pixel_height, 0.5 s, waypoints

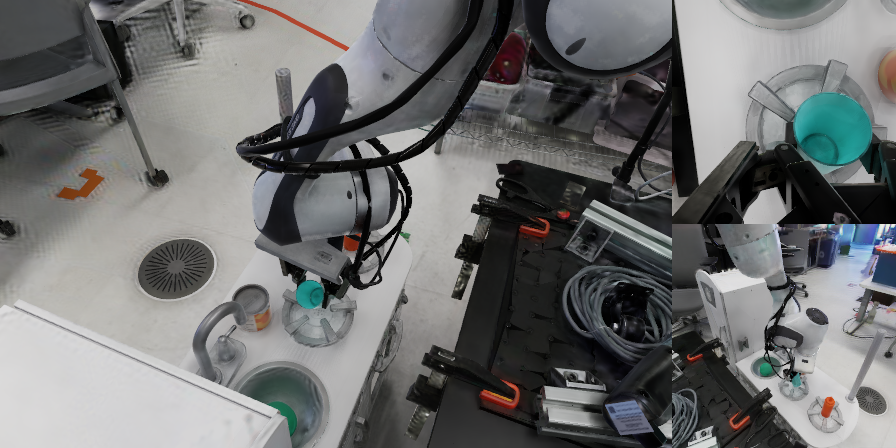R -38 741 490, -12 97 -19, -89 -2 45, 46. Camera 813, 0 75 66, 100 0 0

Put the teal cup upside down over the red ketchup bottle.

R319296078544499475460
